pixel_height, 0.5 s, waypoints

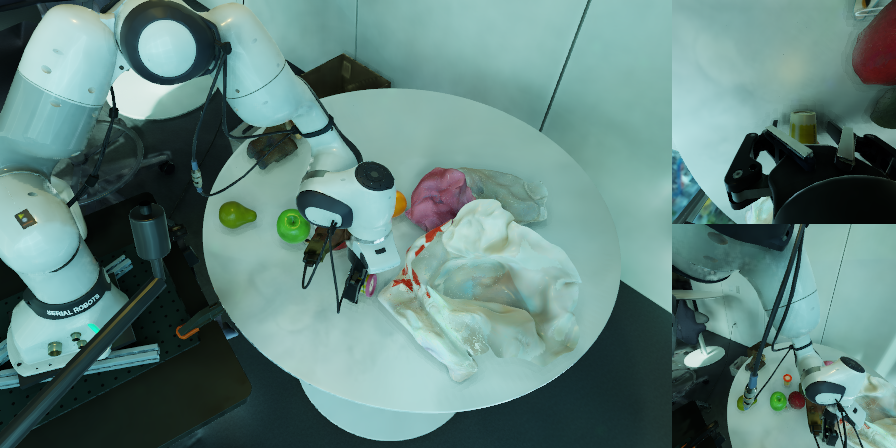R 60 991 641, -2 100 -1, 40 2 91, 86. Camera 999, 0 77 64, 100 0 0

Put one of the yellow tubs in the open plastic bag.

R362285011501498497429
